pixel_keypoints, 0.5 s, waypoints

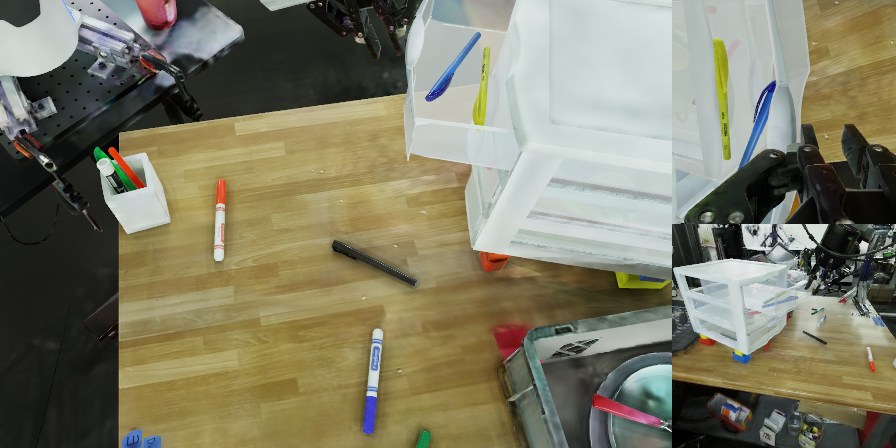R 61 -214 680, 37 52 77, -91 3 41, 21. Camera 777, 1 -47 -88

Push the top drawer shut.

R590130494629246499599251496
